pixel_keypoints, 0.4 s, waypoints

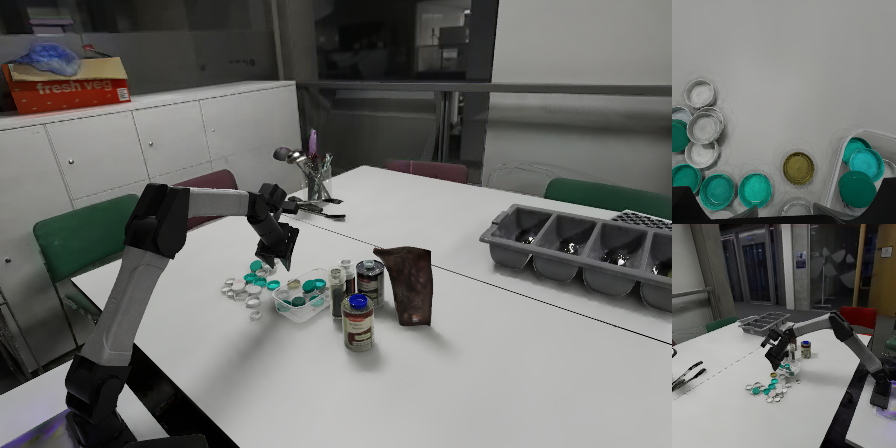R -157 119 1110, 26 54 80, 92 11 -37, 48. Camera 640, -6 -91 -41

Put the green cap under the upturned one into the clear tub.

R425543523431569523454575521
